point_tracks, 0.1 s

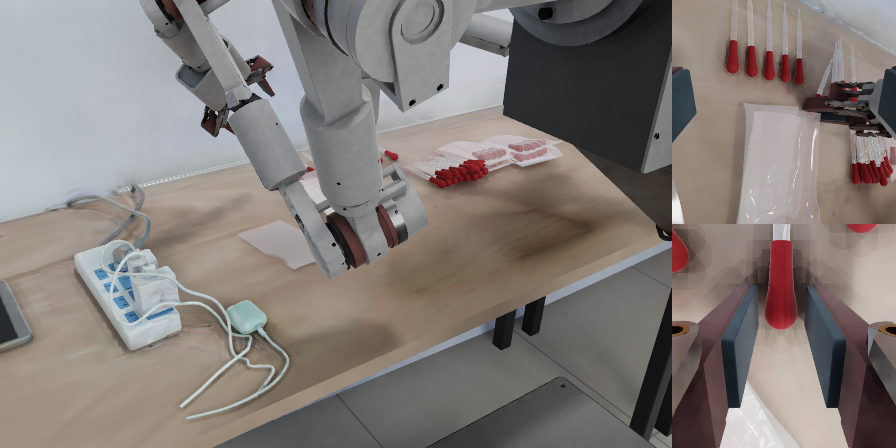R 34 -104 1267, 0 82 57, 100 -2 3, 22. L -136 -181 1085, 24 22 94, 63 -78 2, 77. Camera 569, -1 -86 -50
0: (354.9, 111.8, 1.199)
1: (342.7, 169.7, 1.267)
2: (364.6, 169.4, 1.268)
10: (223.3, 81.8, 0.971)
11: (271.8, 89.9, 1.086)
12: (234.1, 136.0, 1.084)

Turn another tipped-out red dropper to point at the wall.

0: (354.9, 112.4, 1.199)
1: (347.7, 170.2, 1.267)
2: (359.8, 170.1, 1.268)
10: (223.4, 81.7, 0.971)
11: (272.0, 89.8, 1.086)
12: (234.1, 136.1, 1.084)
